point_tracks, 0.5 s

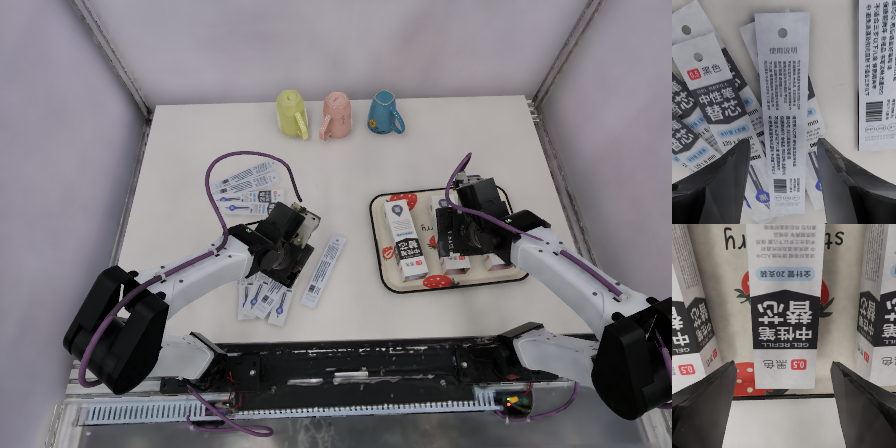R 271 47 894, -2 -2 100, 100 -8 2, 72. L -121 108 918, 15 15 98, 85 49 -21, 48. Camera 907, -1 -46 -89
0: (478.8, 249.9, 0.774)
1: (437.8, 246.9, 0.894)
2: (479.3, 243.6, 0.895)
10: (265.6, 269.5, 0.800)
11: (295.2, 279.4, 0.910)
12: (270.4, 263.9, 0.925)

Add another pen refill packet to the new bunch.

0: (478.7, 249.9, 0.774)
1: (437.7, 246.9, 0.894)
2: (479.3, 243.6, 0.895)
10: (266.4, 272.8, 0.816)
11: (295.0, 282.6, 0.927)
12: (270.5, 267.3, 0.941)
